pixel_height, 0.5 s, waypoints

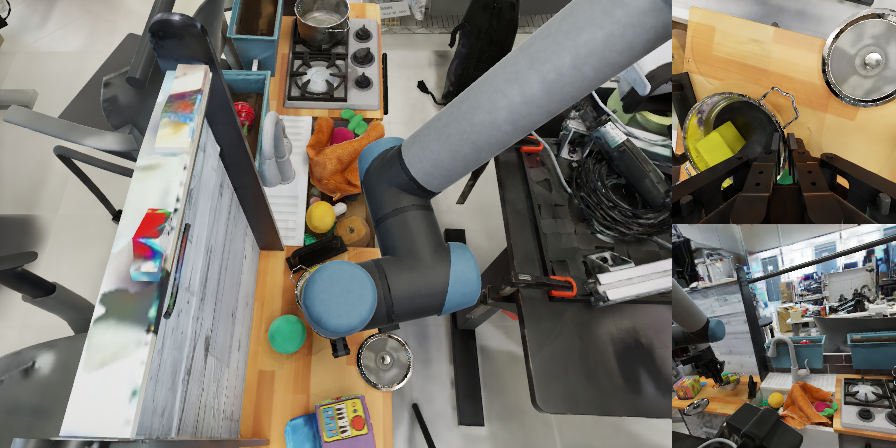R -7 707 177, -4 98 17, 24 18 -95, 6. Camera 886, 0 90 44, 100 0 0

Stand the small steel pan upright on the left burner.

R344299213500498500494
